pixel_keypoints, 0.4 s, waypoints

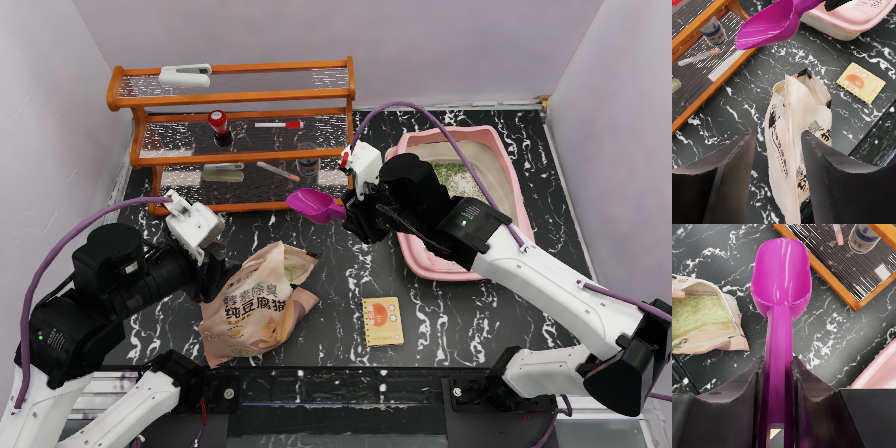R 27 -11 794, -66 -15 74, 62 -66 42, 20. L -168 48 698, 64 -38 67, 70 64 -30, 40. Camera 934, -1 -51 -86

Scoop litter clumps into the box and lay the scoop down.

R561511494502494491509483481 L321604504403570505377529506
